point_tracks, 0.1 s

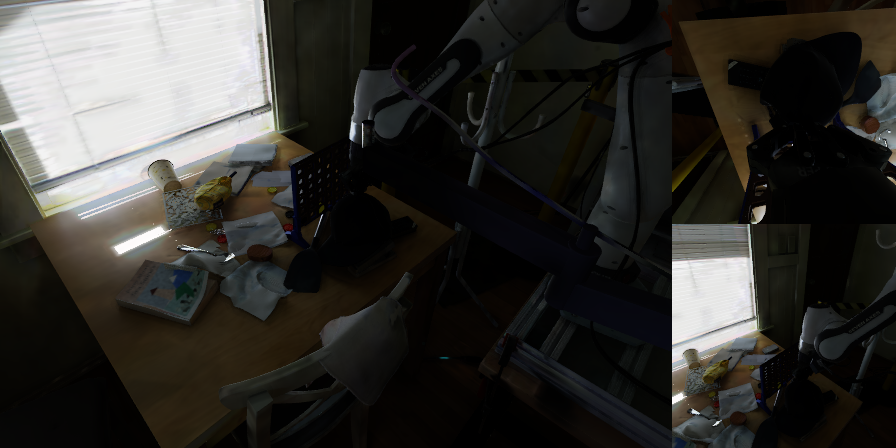R 59 -73 1120, -10 81 57, -79 29 -54, 13. Camera 784, 1 -77 -63
0: (363.6, 157.0, 1.051)
1: (362.2, 195.5, 1.129)
2: (352.9, 198.6, 1.111)

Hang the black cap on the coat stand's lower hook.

0: (363.8, 155.3, 1.048)
1: (360.8, 194.6, 1.123)
2: (355.2, 196.5, 1.112)
